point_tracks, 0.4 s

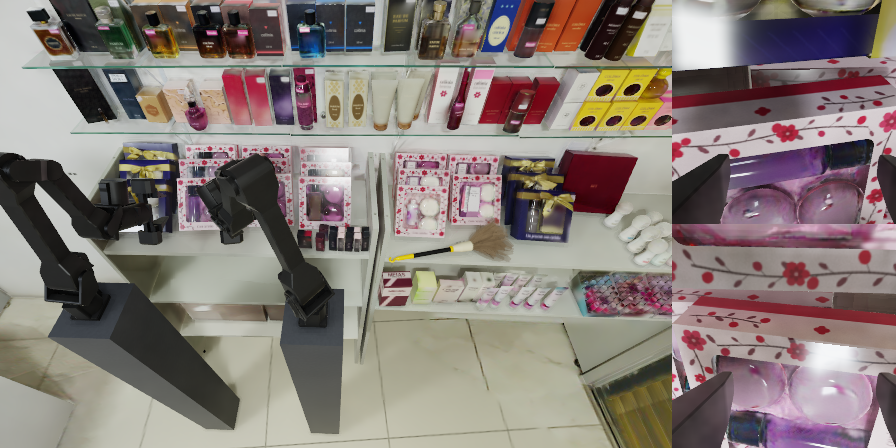R -319 -52 1039, -26 -22 94, 3 97 23, 59. L -515 -51 1037, 20 -24 95, -1 -97 -24, 60. Camera 906, 0 -63 -78
0: (228.4, 214.5, 0.926)
1: (228.4, 193.7, 1.030)
2: (231.0, 219.7, 1.048)
10: (133.8, 215.5, 0.923)
11: (162.4, 193.7, 1.027)
12: (165.8, 220.0, 1.046)

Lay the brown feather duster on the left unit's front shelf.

0: (228.4, 214.5, 0.926)
1: (228.4, 193.5, 1.029)
2: (231.0, 219.8, 1.048)
10: (121.6, 179.8, 0.864)
11: (148.8, 148.6, 0.944)
12: (157.5, 176.0, 0.985)
